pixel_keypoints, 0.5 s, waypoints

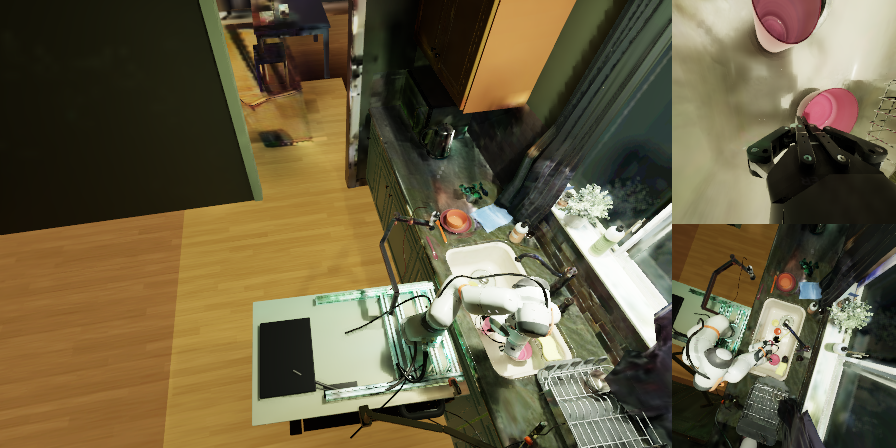R 890 649 1822, 21 58 79, 96 -28 -5, 3. Camera 1702, 0 -60 -80

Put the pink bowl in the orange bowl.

R675645469669657472671656473
